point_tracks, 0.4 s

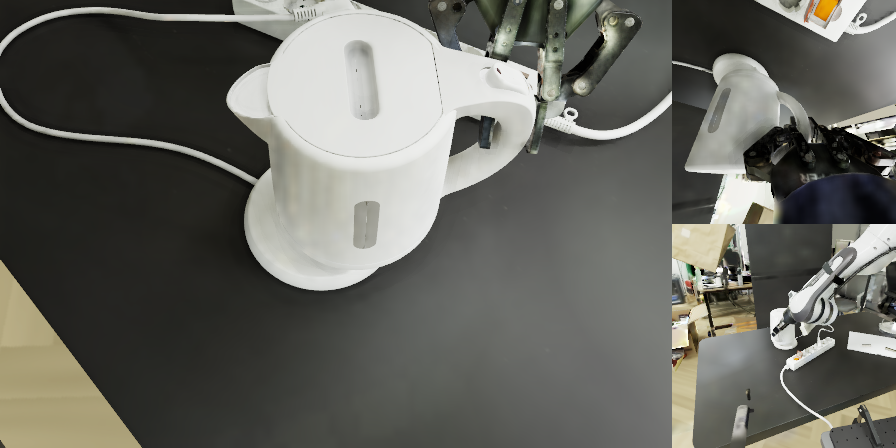R 123 -66 481, -7 90 43, 99 11 -8, 29. Camera 539, 0 -44 -90
0: (543.5, -51.8, 0.429)
1: (475.1, 127.3, 0.483)
2: (545.0, 134.2, 0.479)

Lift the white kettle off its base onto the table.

0: (622.2, -64.5, 0.436)
1: (596.0, 120.6, 0.485)
2: (641.4, 110.9, 0.488)
